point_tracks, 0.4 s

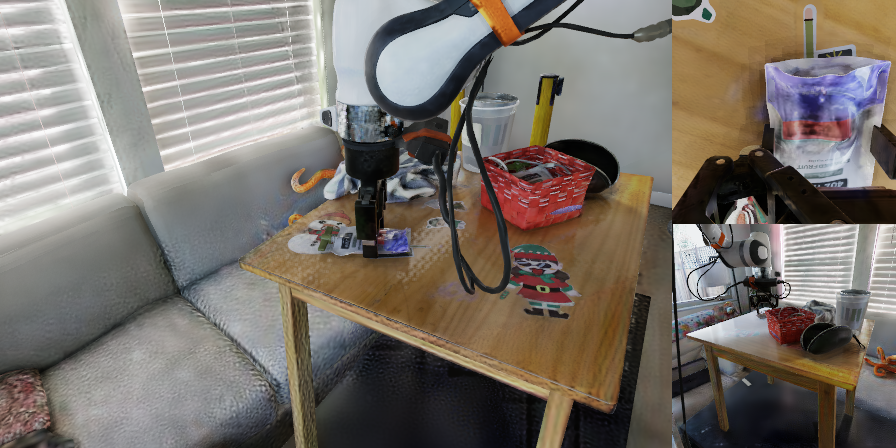R 59 26 656, 7 88 48, -21 48 -85, 70. Camera 348, -7 -88 -47
0: (372.0, 167.6, 0.599)
1: (378.2, 226.8, 0.695)
2: (370.0, 257.3, 0.618)

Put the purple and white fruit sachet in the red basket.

0: (431.8, 92.7, 0.571)
1: (427.6, 169.7, 0.651)
2: (418.7, 182.4, 0.611)
